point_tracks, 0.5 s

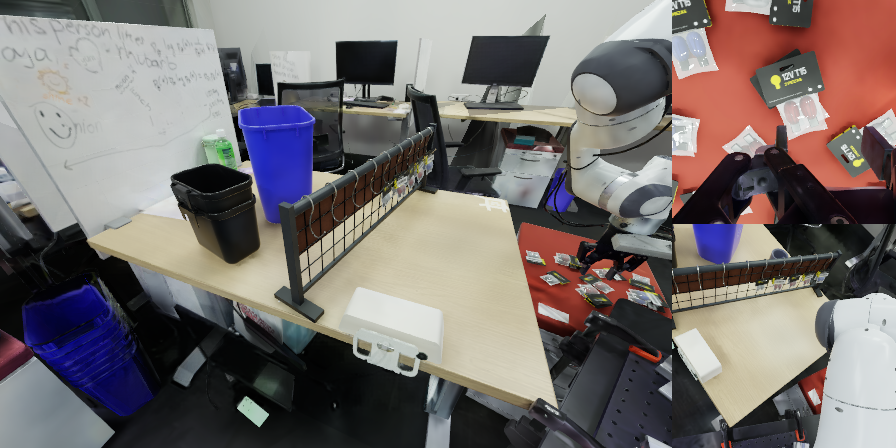R 761 145 785, 1 83 56, -94 -19 30, 58. Camera 460, -1 -84 -54
0: (619.6, 241.1, 0.719)
1: (612.6, 277.0, 0.774)
2: (579.7, 270.5, 0.797)

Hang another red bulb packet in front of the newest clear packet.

0: (621.7, 244.2, 0.720)
1: (614.9, 279.9, 0.775)
2: (582.5, 274.2, 0.796)
